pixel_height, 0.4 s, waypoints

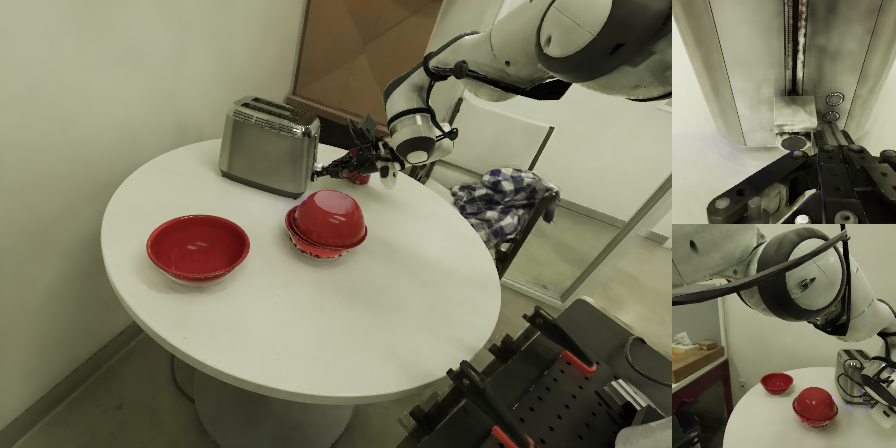R 52 404 821, -81 55 19, 23 1 97, 0. Camera 455, 13 56 82, 97 -23 0

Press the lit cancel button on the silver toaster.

R320173049500501500501
